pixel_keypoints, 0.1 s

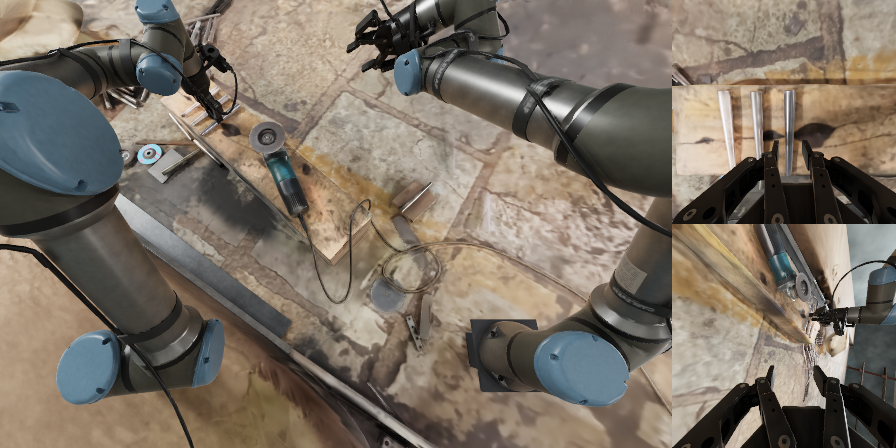R 54 -419 707, -75 10 65, -64 -35 -69, 60. L -374 -335 859, 0 33 94, 74 64 -22, 38. Camera 873, 0 -33 -94

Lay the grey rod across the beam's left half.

R564215500531272503511233496 L359287486384341489373327486
